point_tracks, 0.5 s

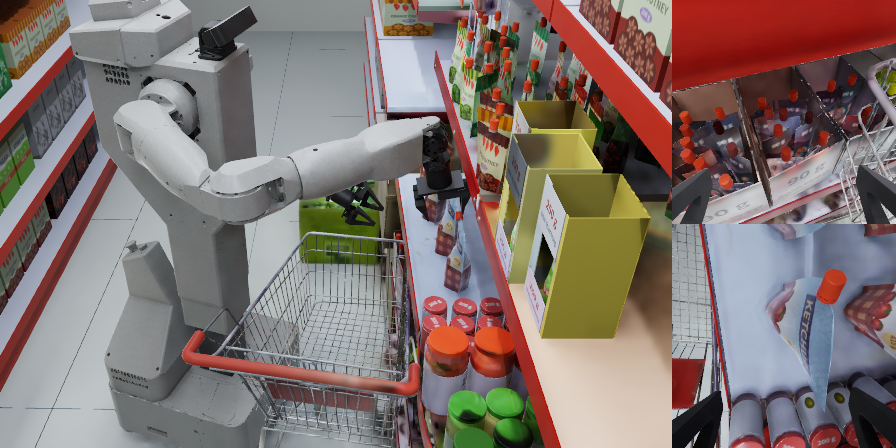R 252 -26 1610, 22 75 62, 98 -17 -14, 78. L 122 -27 2123, 87 49 -6, -35 53 -77, 89. Camera 1116, 0 -83 -56
0: (437.9, 171.4, 1.536)
1: (423.7, 216.2, 1.617)
2: (465.6, 209.0, 1.603)
10: (341.9, 196.0, 2.129)
11: (370.2, 224.8, 2.081)
12: (381.3, 206.1, 2.164)

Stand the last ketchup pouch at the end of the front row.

0: (394.8, 176.2, 1.523)
1: (381.2, 220.6, 1.606)
2: (423.5, 214.2, 1.593)
10: (342.1, 195.6, 2.127)
11: (370.4, 224.5, 2.078)
12: (381.6, 205.8, 2.163)
